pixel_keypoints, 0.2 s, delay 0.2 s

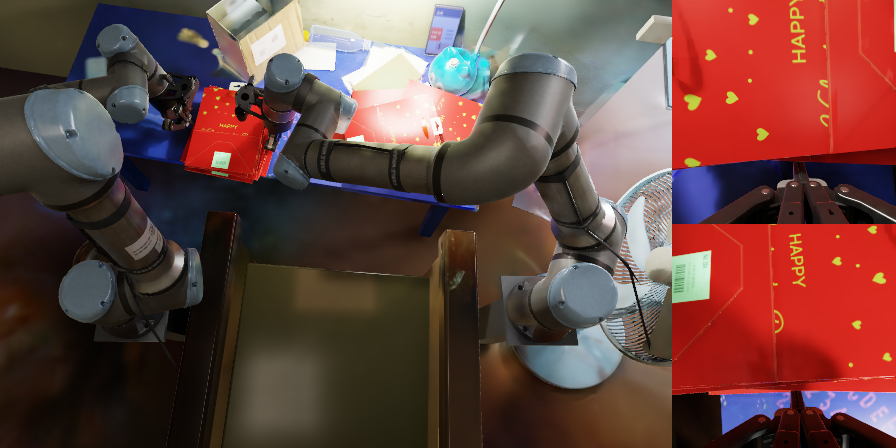R -158 -214 1190, -19 26 95, 24 -92 30, 0. L -383 -261 1221, 20 36 91, -24 92 -30, 0. Camera 1258, 0 -31 -95

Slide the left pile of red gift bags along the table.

R414370486412401490417392489 L327285514347336511352328510
